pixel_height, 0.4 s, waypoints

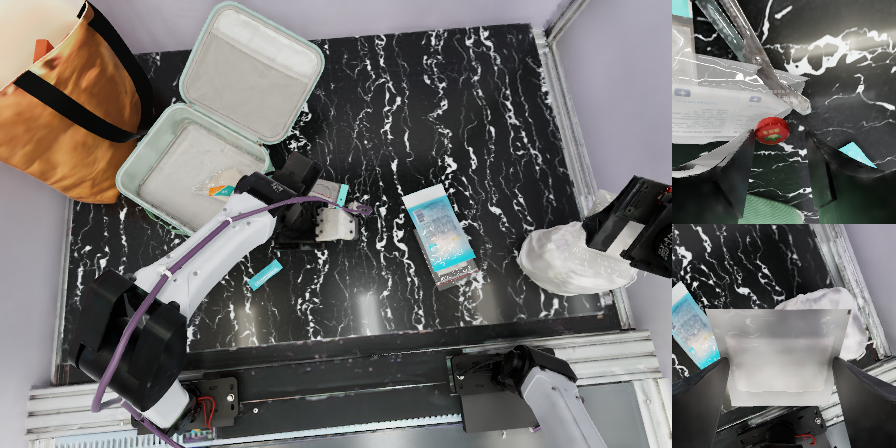R 399 497 105, 21 75 63, 95 0 -31, 85. L -85 742 150, 26 97 -4, -3 -3 -100, 42. Camera 768, 0 97 23, 100 0 0

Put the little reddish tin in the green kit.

R625231272500500500494 L297234026500500500458
